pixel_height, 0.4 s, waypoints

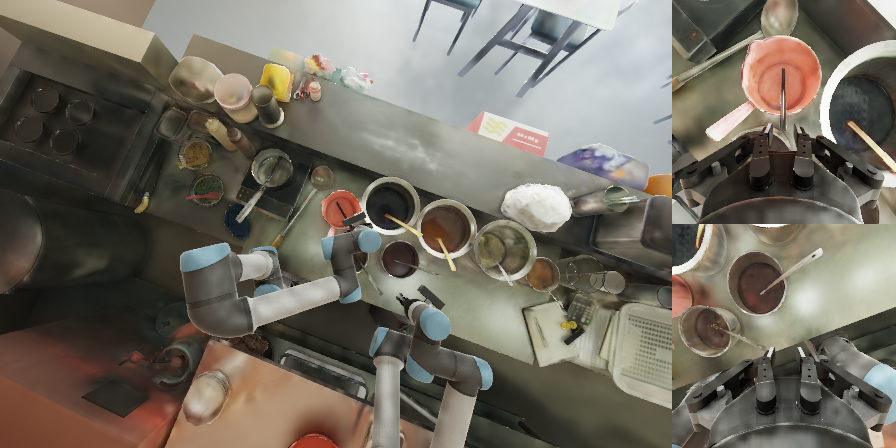R 268 992 -179, -1 100 2, 74 2 -67, 34. L 79 1084 115, -11 97 23, 90 0 43, 34. Camera 1257, 0 99 13, 100 0 0

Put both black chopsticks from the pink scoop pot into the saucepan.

R406303266500500500501 L352228127500500500501
